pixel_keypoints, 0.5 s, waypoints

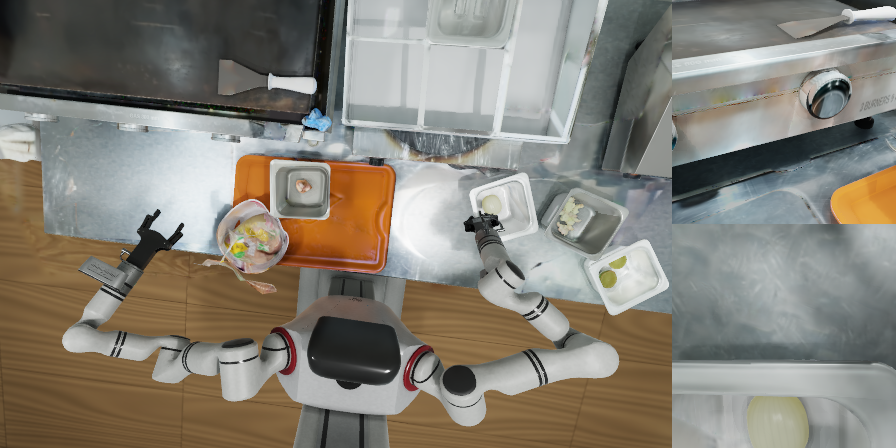R 401 -25 1087, 17 -43 89, -93 22 29, 4. L -437 -7 1002, 43 -80 41, 87 49 4, 63. Camera 1169, -6 19 -98

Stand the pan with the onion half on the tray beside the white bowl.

R653522456648491461642493459 L304554500
